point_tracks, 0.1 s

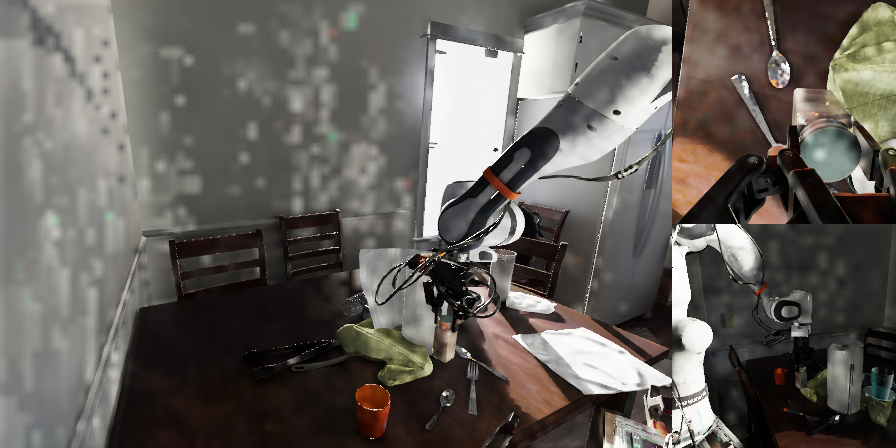R 270 244 800, -4 98 20, -65 -17 74, 44. Camera 604, 1 -97 -23
0: (451.6, 277.1, 0.777)
1: (458.4, 328.9, 0.777)
2: (434.9, 318.5, 0.824)

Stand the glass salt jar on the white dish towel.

0: (464.4, 276.2, 0.802)
1: (462.5, 323.3, 0.816)
2: (453.6, 319.5, 0.833)
